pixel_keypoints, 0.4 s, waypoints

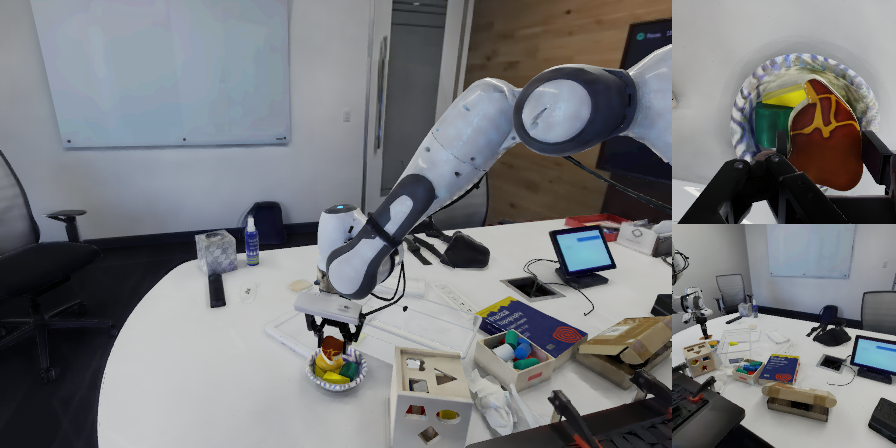R -7 287 884, -5 93 37, -95 -16 27, 57. Camera 681, 3 -94 -35

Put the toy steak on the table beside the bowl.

R450669385460739404442741374
